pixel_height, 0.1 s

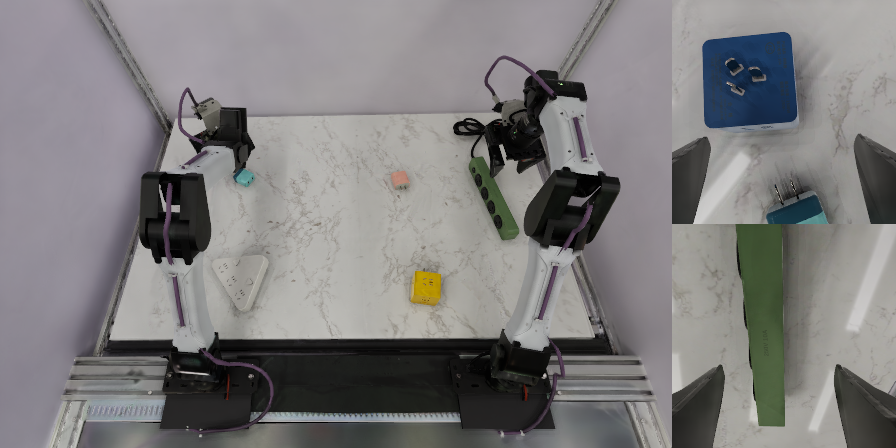R 403 740 578, -5 97 24, 98 1 17, 67. L -335 775 679, -55 53 65, 77 2 64, 86. Camera 855, -2 87 50, 100 3 0

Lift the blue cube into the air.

R506169116500500500499 L220150086502497501500
